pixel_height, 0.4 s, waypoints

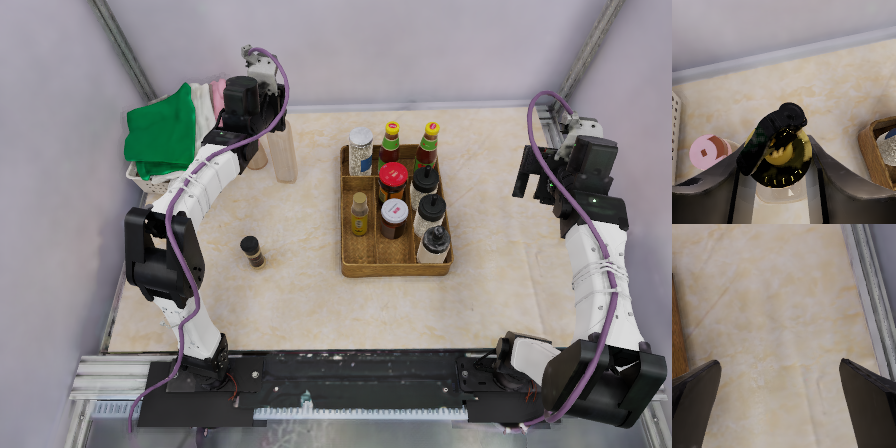R 394 726 500, 17 59 79, 98 0 -21, 87. L -164 710 714, 21 35 91, 97 1 -23, 33. Camera 952, -3 87 50, 100 4 0

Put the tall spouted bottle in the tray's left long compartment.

R544184226500500500501 L274092285514500496467
